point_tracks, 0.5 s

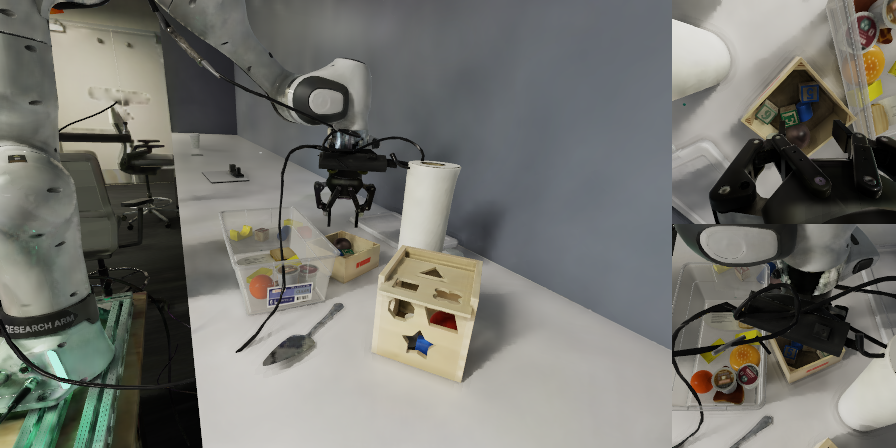R 16 -3 781, -5 93 37, -100 -4 -4, 60. Camera 374, 5 -94 -33
0: (345.8, 173.2, 0.736)
1: (359.2, 223.5, 0.782)
2: (325.9, 222.2, 0.779)

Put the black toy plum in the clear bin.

0: (347.4, 185.7, 0.767)
1: (360.2, 232.8, 0.816)
2: (328.2, 231.7, 0.812)
